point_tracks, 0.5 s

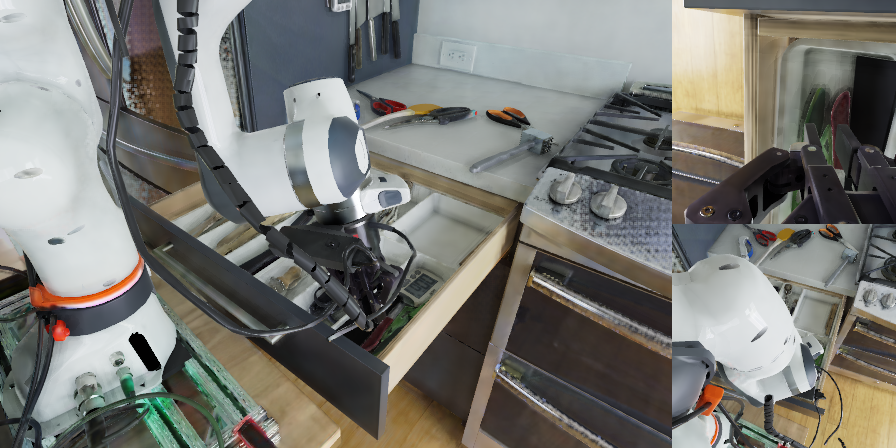R 57 134 649, 25 89 38, -72 -9 68, 19. Camera 412, -2 -82 -57
0: (355.0, 243.2, 0.602)
1: (383.4, 314.6, 0.635)
2: (363.4, 308.6, 0.662)

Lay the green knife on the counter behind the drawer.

0: (347.3, 290.1, 0.603)
1: (374.9, 359.1, 0.636)
2: (355.2, 350.8, 0.663)
